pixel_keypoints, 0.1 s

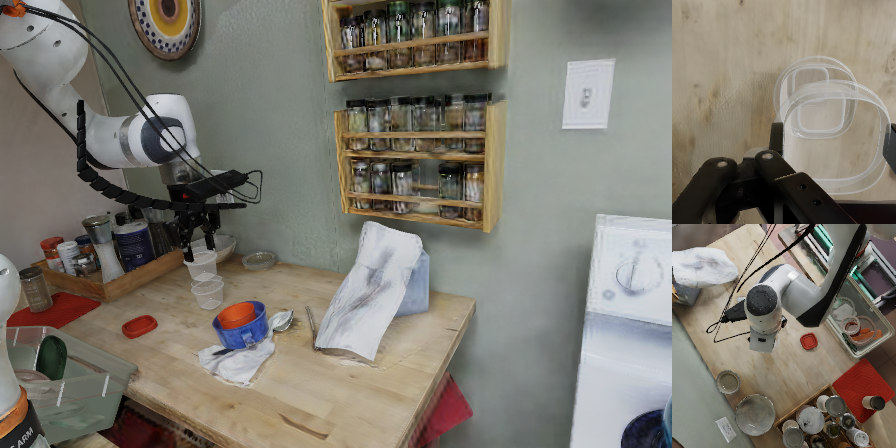R -309 65 968, 9 94 33, -49 33 -81, 62. Camera 496, -9 -94 -33

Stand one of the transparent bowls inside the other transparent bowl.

R356470500373539483360549516
